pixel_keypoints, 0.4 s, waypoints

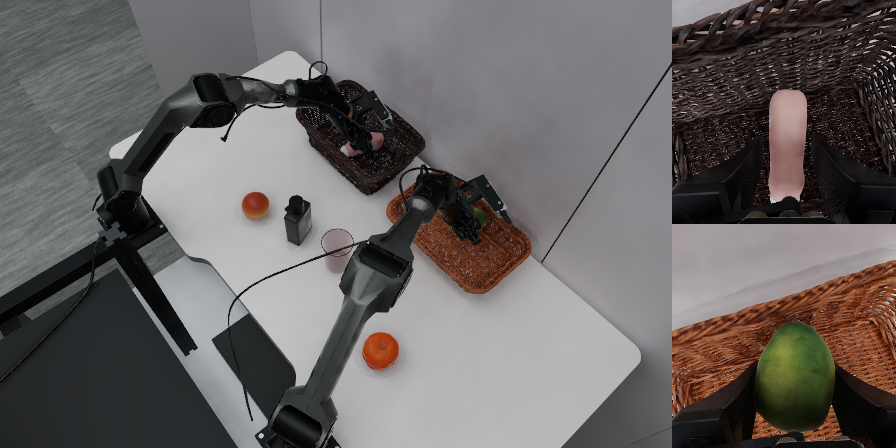R 296 -5 1257, 46 30 83, 40 77 -50, 58. L 67 -208 1381, 39 32 86, 43 77 -48, 46. Camera 1119, 0 -53 -85

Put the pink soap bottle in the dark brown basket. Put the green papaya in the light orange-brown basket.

R614472501626488493634507509 L507322447533377449520344453
